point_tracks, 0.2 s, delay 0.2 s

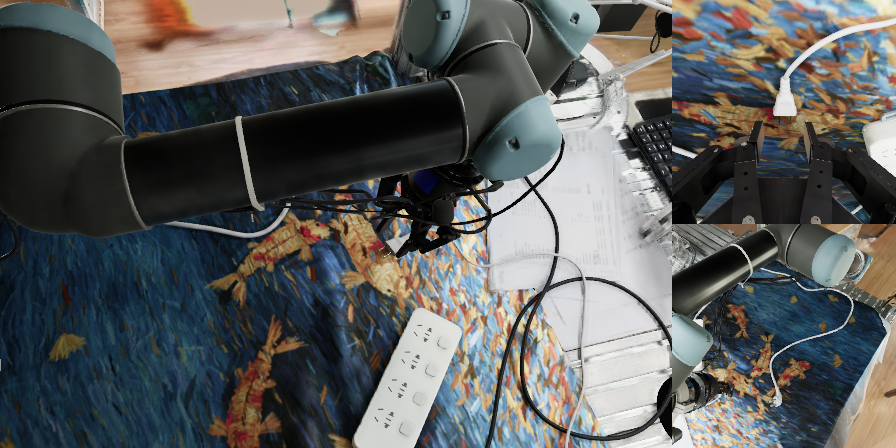R 83 20 860, -38 60 71, 58 75 -32, 43. Camera 809, 8 -45 -89
0: (434.6, 184.5, 0.776)
1: (380.6, 221.9, 0.871)
2: (407.1, 254.7, 0.850)

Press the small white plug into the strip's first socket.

0: (434.6, 187.9, 0.791)
1: (381.6, 224.6, 0.886)
2: (407.6, 256.6, 0.866)
